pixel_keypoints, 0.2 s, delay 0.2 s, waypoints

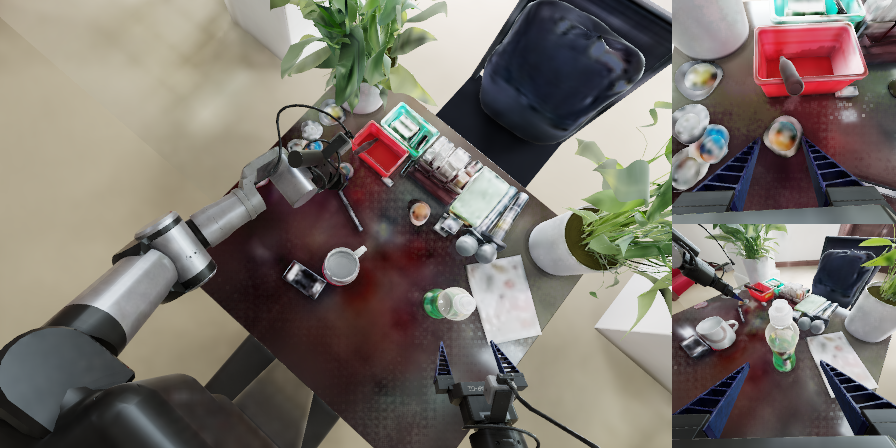R 273 252 703, -3 -73 68, 100 -3 1, 103. L 9 -156 962, 43 -23 88, 69 71 -15, 60. Camera 932, 0 -22 -97

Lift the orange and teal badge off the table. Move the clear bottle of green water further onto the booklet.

R649776500599683500661681500 L484424502513432502495406501
